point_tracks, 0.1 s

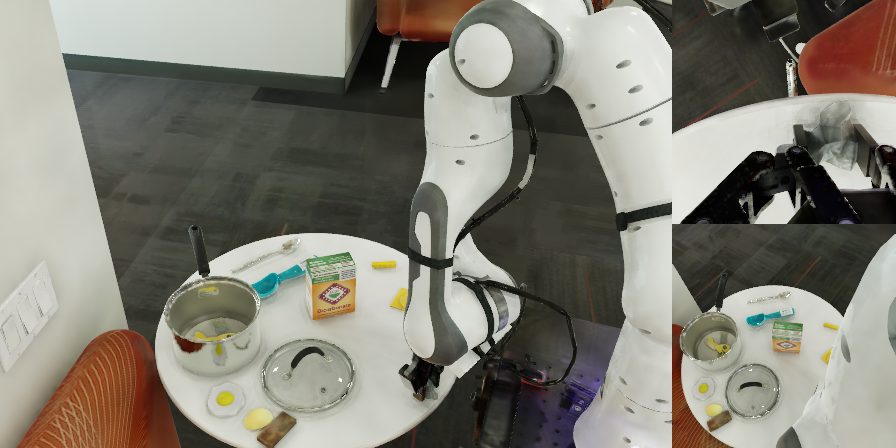R 160 288 1216, 1 81 59, -69 43 -58, 38. Camera 973, 0 -81 -59
0: (431.5, 339.2, 1.145)
1: (436.6, 378.0, 1.233)
2: (416.3, 396.7, 1.199)

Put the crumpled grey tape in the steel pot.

0: (412.0, 303.1, 1.111)
1: (411.8, 351.7, 1.187)
2: (404.5, 358.0, 1.176)
